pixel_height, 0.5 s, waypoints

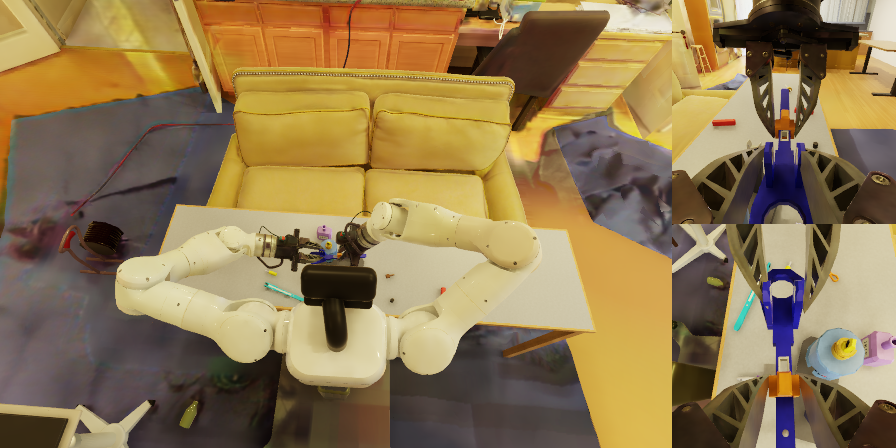R 18 1077 476, -49 87 1, 1 0 100, 21. L -53 1065 477, 96 29 -1, -1 0 -100, 26. Camera 1500, 0 87 49, 100 0 0

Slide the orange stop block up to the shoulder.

R337256421499499500479 L320254435500500500474
